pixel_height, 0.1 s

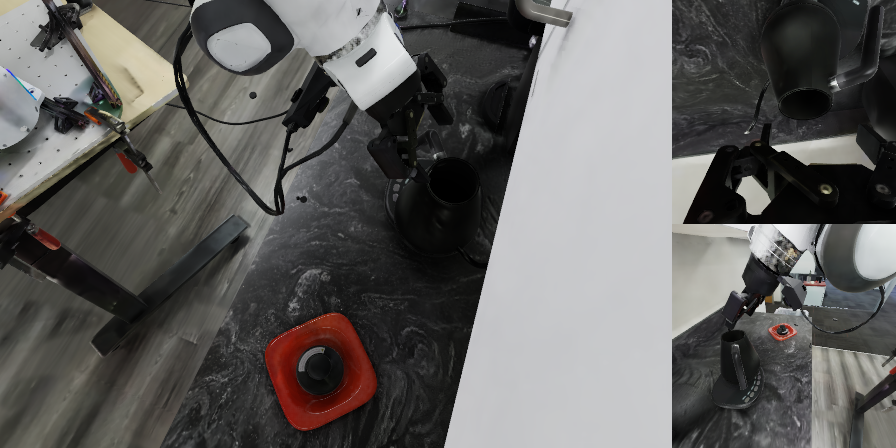R 126 467 338, 57 81 -14, 40 -12 91, 88. Camera 714, -1 90 45, 100 1 0

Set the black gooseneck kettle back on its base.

R435156241499500500501
